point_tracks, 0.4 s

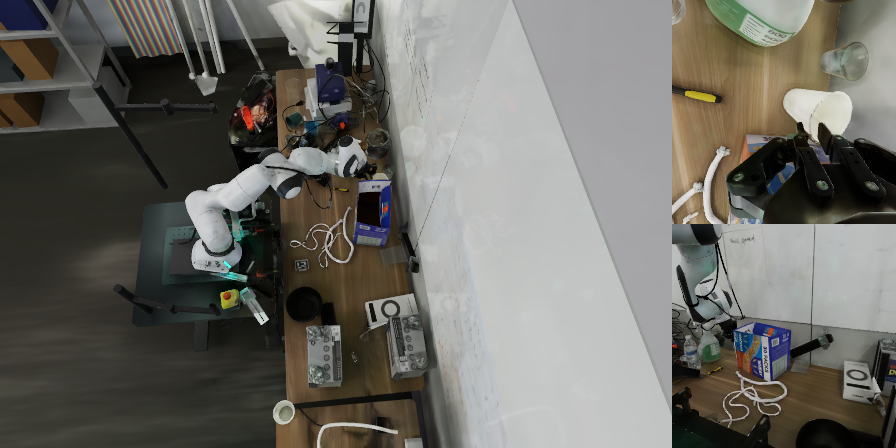R 169 -240 2255, 37 37 85, 92 -28 -27, 23. Camera 2053, -1 -45 -89
0: (361.5, 165.9, 2.153)
1: (365.0, 178.6, 2.261)
2: (372.9, 175.9, 2.249)

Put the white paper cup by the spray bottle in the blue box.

0: (361.9, 165.2, 2.154)
1: (365.6, 178.0, 2.261)
2: (373.5, 175.3, 2.249)
